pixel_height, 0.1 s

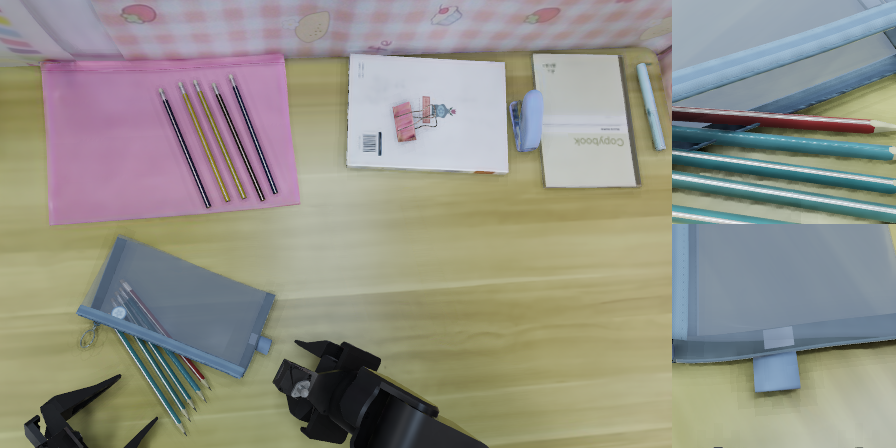R -14 573 -68, -64 70 32, 45 0 89, 39. L -210 578 -116, 59 57 57, 69 0 -72, 64. Camera 624, 6 98 18, 100 -6 0

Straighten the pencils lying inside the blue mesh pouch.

R296362051500500500501 L130405043499500500502
